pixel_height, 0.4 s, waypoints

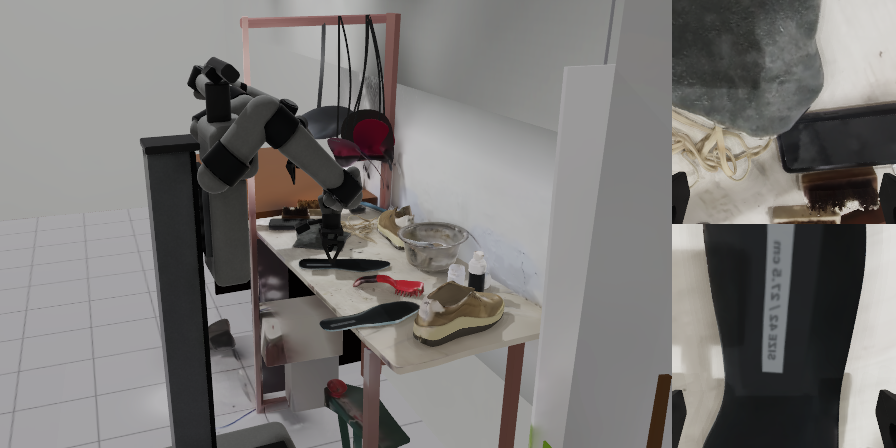R -16 797 1917, -2 100 -1, -10 1 99, 88. L -93 637 2159, 0 100 0, -99 0 13, 89. Camera 837, 0 34 94, 100 0 0

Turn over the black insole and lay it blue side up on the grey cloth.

R331263007500502500501 L308182200500500500500
